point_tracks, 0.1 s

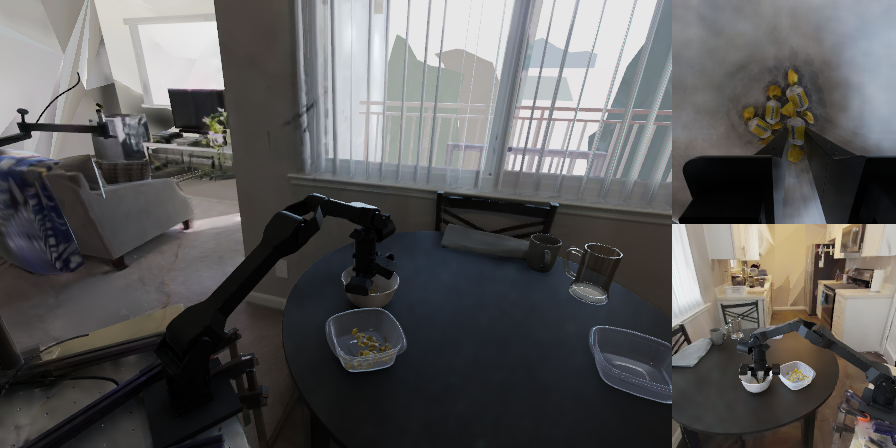R 80 195 986, 2 90 44, -30 42 -85, 12. Camera 617, 0 -91 -41
0: (364.5, 256.4, 0.933)
1: (365.2, 289.3, 0.999)
2: (362.6, 295.8, 0.972)

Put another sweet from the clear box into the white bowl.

0: (364.6, 255.2, 0.933)
1: (365.8, 286.8, 1.005)
2: (362.1, 296.4, 0.965)
